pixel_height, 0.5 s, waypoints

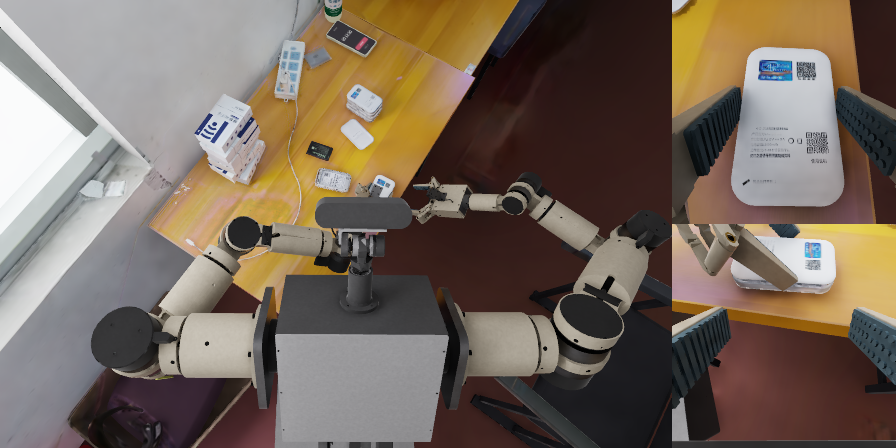R 232 1171 441, -68 67 28, 39 0 92, 75. L 147 1193 478, 33 71 63, 89 -1 -45, 63. Camera 1215, 1 95 30, 100 -1 0

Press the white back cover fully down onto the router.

R410199044500500500501 L380191021500499499513
